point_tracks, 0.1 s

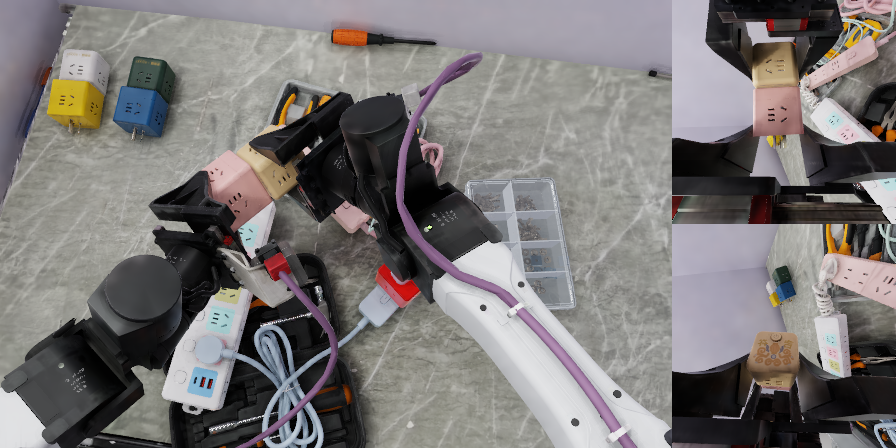R -70 -75 611, -59 -42 69, 36 63 69, 58. L -136 -26 599, 39 -71 58, 33 70 64, 60. Camera 787, 0 -30 -95
0: (336.6, 199.8, 0.528)
1: (260.7, 135.1, 0.584)
2: (290.1, 182.7, 0.638)
10: (155.3, 283.5, 0.529)
11: (233.0, 226.1, 0.625)
12: (199.9, 175.2, 0.573)

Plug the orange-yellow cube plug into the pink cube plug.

0: (337.9, 201.8, 0.522)
1: (259.2, 145.8, 0.582)
2: (285.2, 184.1, 0.626)
10: (151.3, 290.7, 0.526)
11: (230.1, 226.6, 0.613)
12: (202.5, 186.0, 0.572)
